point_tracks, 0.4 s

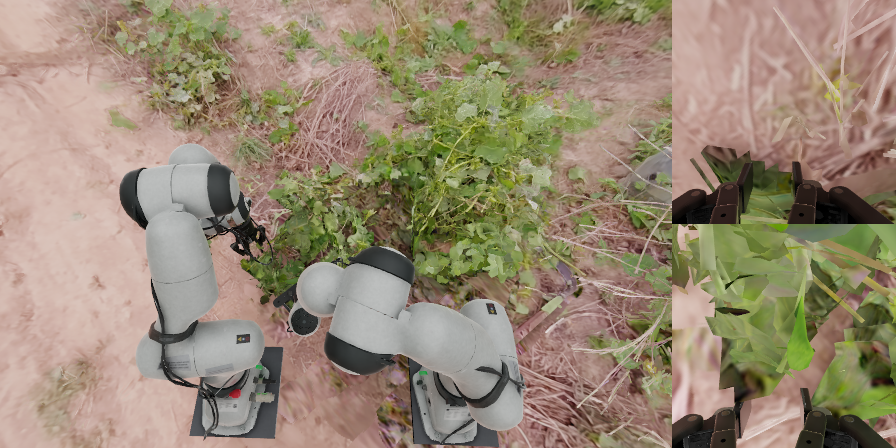R -102 294 1272, -7 14 99, 79 -59 14, 46. L -295 107 1370, 21 71 67, 76 -55 35, 37. Camera 1277, 2 -50 -87
0: (305.8, 313.1, 1.153)
1: (298.5, 315.7, 1.267)
2: (314.0, 303.7, 1.276)
10: (244.1, 230.2, 1.289)
11: (262.6, 248.5, 1.380)
12: (249.8, 257.4, 1.360)

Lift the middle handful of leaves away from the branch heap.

0: (306.4, 313.3, 1.152)
1: (298.7, 316.1, 1.266)
2: (314.1, 304.2, 1.276)
10: (246.2, 227.3, 1.305)
11: (264.4, 245.2, 1.397)
12: (251.7, 254.0, 1.378)
